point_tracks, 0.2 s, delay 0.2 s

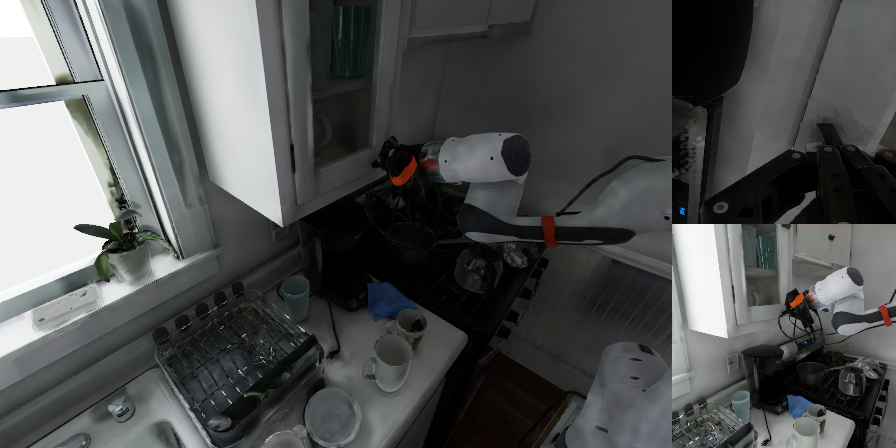R 103 -151 797, -58 -10 81, -44 -79 -42, 0. Camera 855, 0 -83 -56
0: (414.2, 161.3, 0.700)
1: (378.5, 167.6, 0.801)
2: (375.4, 160.7, 0.793)

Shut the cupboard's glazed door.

0: (414.0, 157.8, 0.705)
1: (377.2, 164.4, 0.804)
2: (374.2, 157.5, 0.795)
